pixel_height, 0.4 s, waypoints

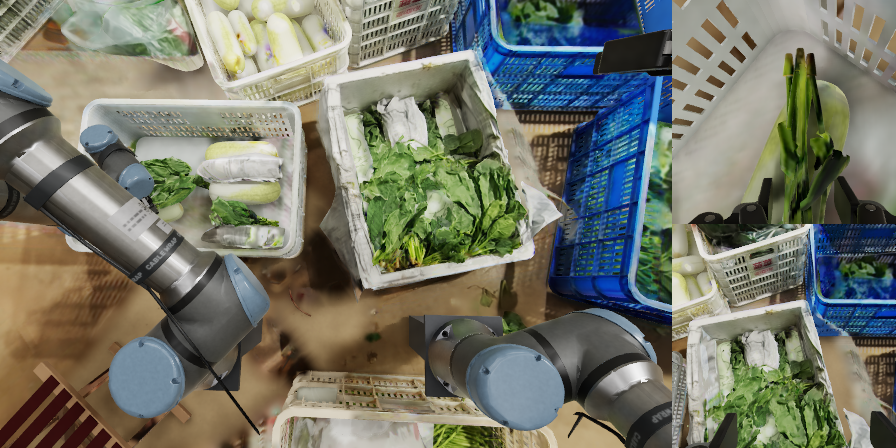R 315 337 225, -1 88 47, 100 1 0, 87. L -591 1045 221, -8 94 -33, -63 21 75, 45. Camera 1129, -1 99 16, 100 1 0

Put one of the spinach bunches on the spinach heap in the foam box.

R640063792 L127197224500500500499
